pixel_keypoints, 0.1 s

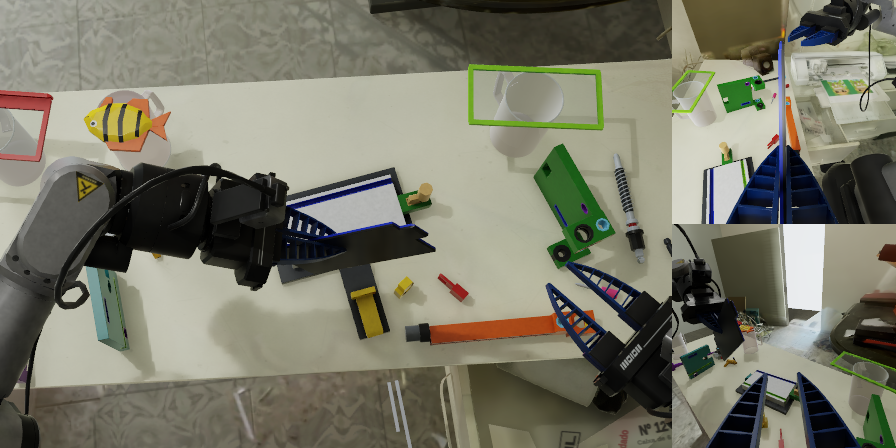R 246 63 865, -71 -66 25, 70 -66 26, 29. L -4 24 890, 91 20 36, -6 93 -37, 5. Camera 1125, 0 -28 -96

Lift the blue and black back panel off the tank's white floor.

R783667505673607482691555485 L388517481496564469497537467
